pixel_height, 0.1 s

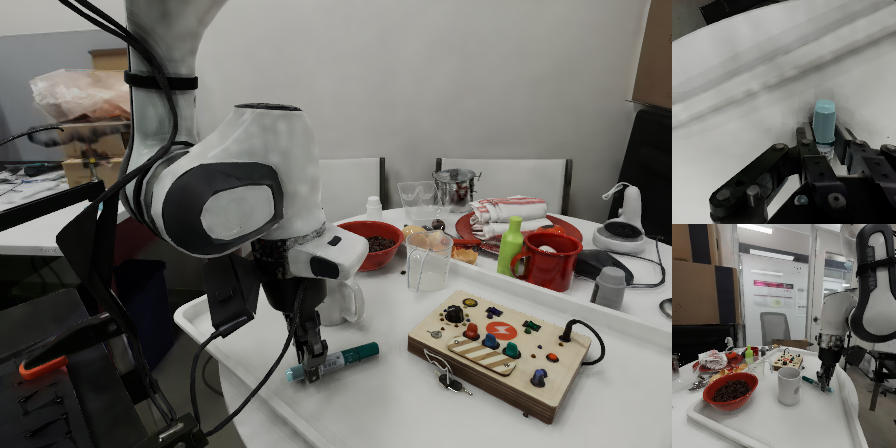R -59 384 414, 3 100 1, -37 0 93, 22. Camera 403, -2 39 92, 100 6 0

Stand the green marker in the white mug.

R309362029500502503478
